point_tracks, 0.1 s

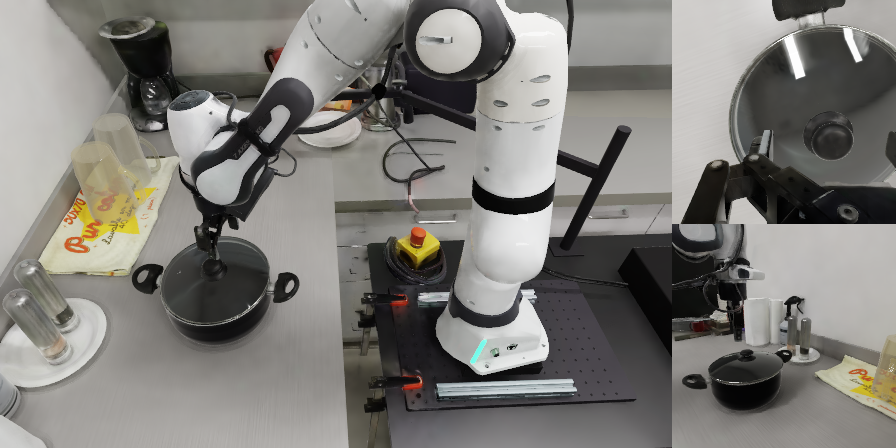R -237 41 985, 1 72 69, -29 67 -69, 88. Camera 929, 0 -72 -70
0: (214.1, 200.9, 0.901)
1: (236.1, 226.5, 1.022)
2: (213.1, 261.5, 0.948)

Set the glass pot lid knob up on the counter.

0: (202.3, 216.1, 0.920)
1: (225.6, 239.4, 1.040)
2: (201.5, 274.5, 0.967)
